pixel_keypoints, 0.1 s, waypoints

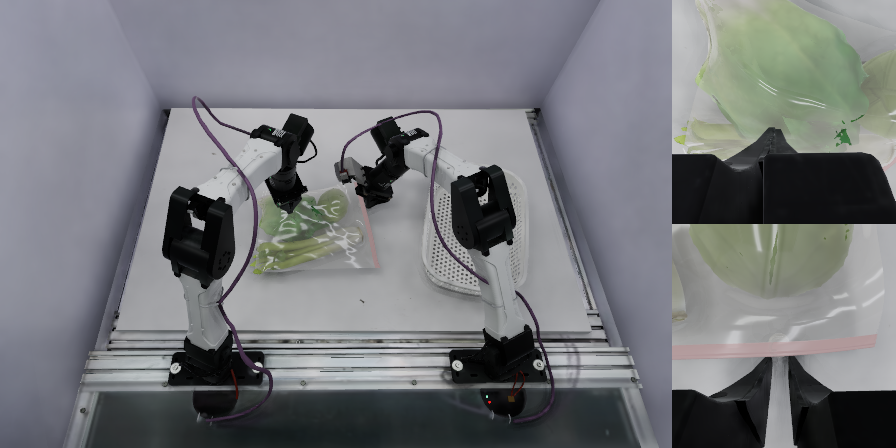R 82 -58 1119, -56 48 68, -16 -86 48, 14. L -115 -41 1021, -13 30 95, 89 -38 24, 0. Camera 972, 0 -50 -86

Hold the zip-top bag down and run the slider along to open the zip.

R558422506529464508528454501 L453449510456474509449479509
